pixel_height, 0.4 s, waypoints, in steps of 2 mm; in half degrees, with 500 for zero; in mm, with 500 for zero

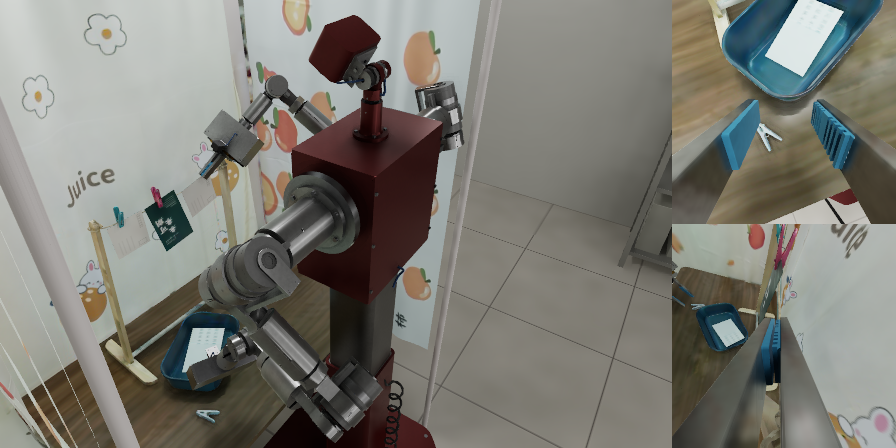R -356 683 1209, -63 63 -45, -75 -34 57, 1. L -303 1030 808, -35 83 43, 84 8 54, 46. Camera 1142, 0 58 82, 100 0 0

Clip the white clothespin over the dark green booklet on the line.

R206173230500500500499 L214390043467545525501
